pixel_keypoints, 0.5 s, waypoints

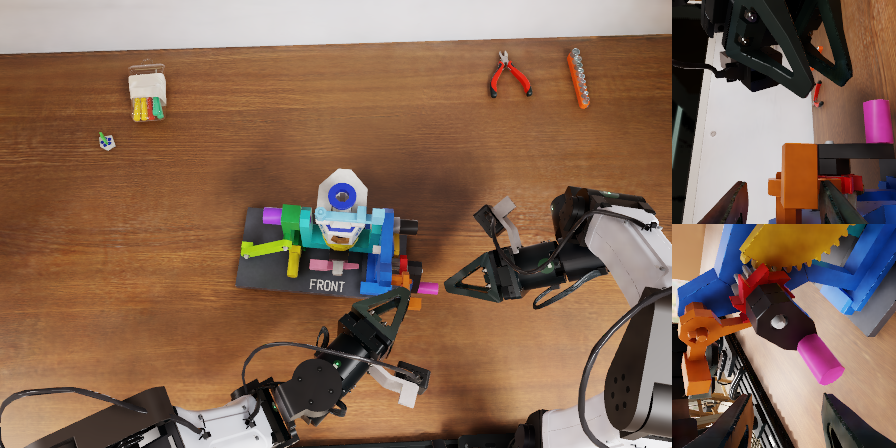R 171 85 794, -87 26 41, 43 0 91, 35. L 86 103 754, 67 -65 36, -1 47 88, 36. Camera 906, 1 -36 -93

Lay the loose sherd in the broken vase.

R706561501615592498624587503 L494727492555643494560620489
